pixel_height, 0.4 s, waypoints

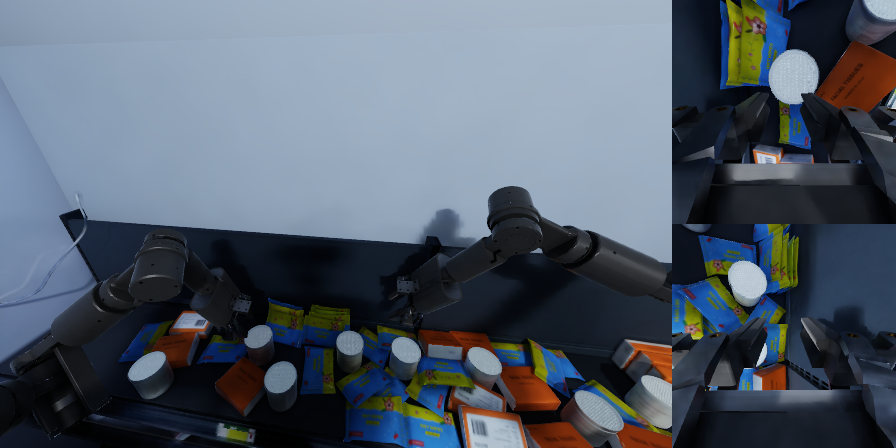R 154 448 433, -32 85 42, 12 -41 91, 38. L -243 520 435, 12 94 32, -5 33 -94, 35. Base. Camera 653, 0 44 90, 100 -1 0

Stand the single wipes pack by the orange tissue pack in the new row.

R395307205500500500502 L238328126499497503505 B500500500
